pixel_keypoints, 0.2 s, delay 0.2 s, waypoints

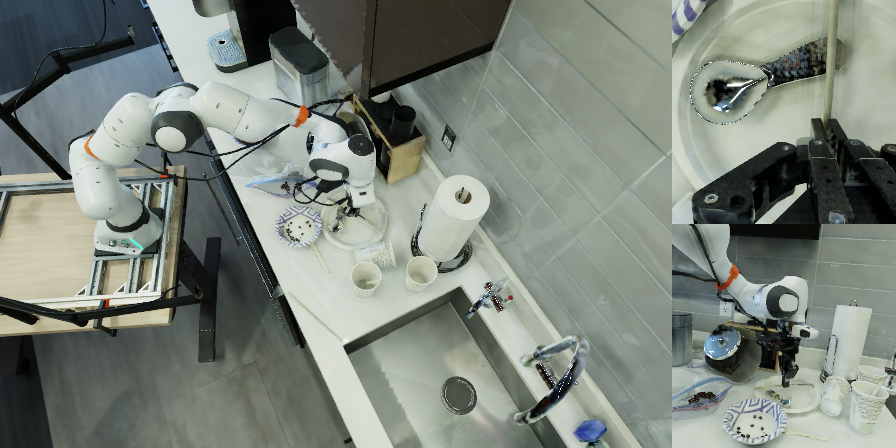R 63 -38 1442, -1 49 87, 56 -72 41, 8. Camera 1307, 0 -46 -89

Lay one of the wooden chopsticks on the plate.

R522454501519485504523479501
